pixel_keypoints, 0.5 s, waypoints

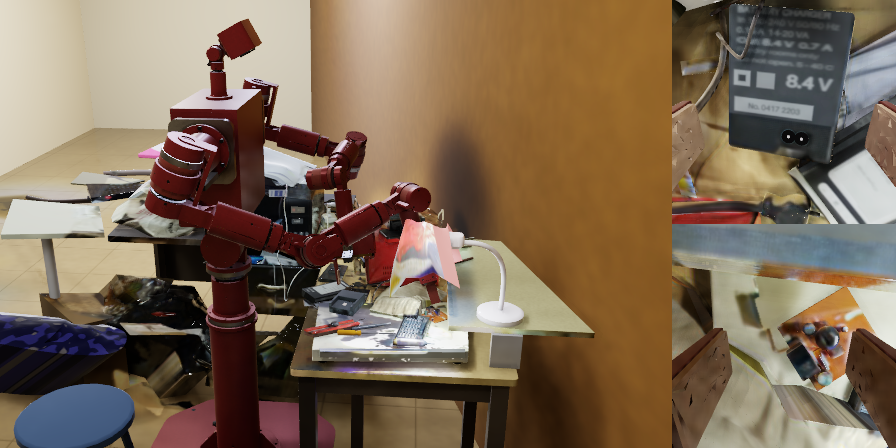R 250 178 1834, 31 89 33, -2 35 -94, 53. L 47 150 1968, 12 99 10, -98 10 20, 74. Camera 890, 0 -94 -34

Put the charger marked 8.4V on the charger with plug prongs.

R584543500595597497598614501 L512518503499583506536579500
